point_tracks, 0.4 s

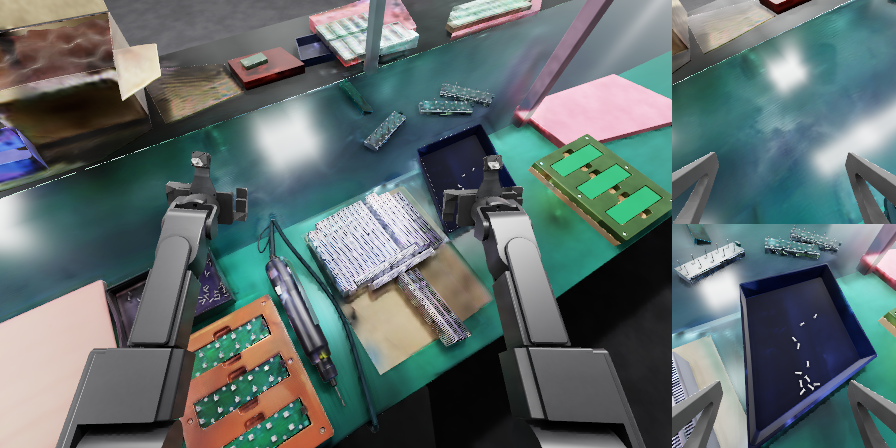R 297 -64 651, 10 -42 90, 99 -4 -13, 99. L -257 -71 642, -10 -44 89, 99 7 15, 99. Base. Camera 660, 1 -50 -87
0: (492.4, 216.7, 0.543)
1: (443.9, 196.1, 0.659)
2: (501.3, 193.3, 0.643)
10: (199.4, 214.3, 0.536)
11: (245.0, 193.5, 0.651)
12: (187.0, 188.7, 0.634)
base: (0.000, 0.000, 0.000)

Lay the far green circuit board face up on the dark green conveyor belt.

base: (0.009, 0.002, -0.008)
